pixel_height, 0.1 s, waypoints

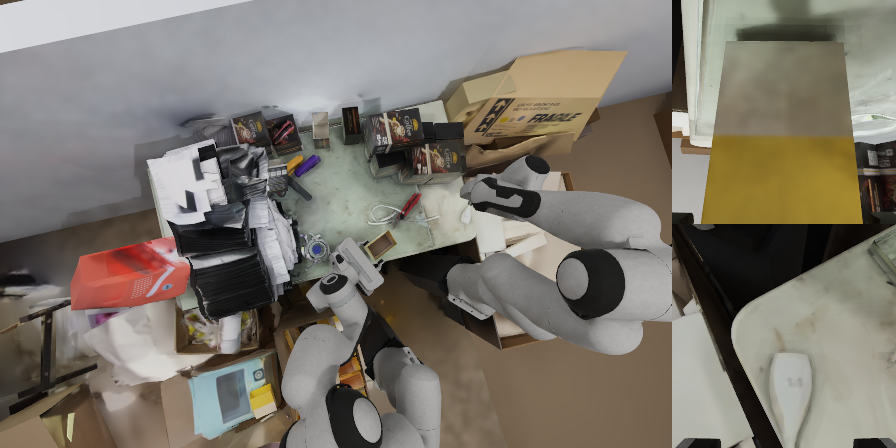R 531 1037 164, -7 97 -25, -96 0 29, 58. L 138 1042 -7, 75 32 58, -62 0 79, 74. Camera 1137, 1 100 9, 100 -1 0

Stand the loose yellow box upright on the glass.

R481205100500501500502 L372252096500500500499
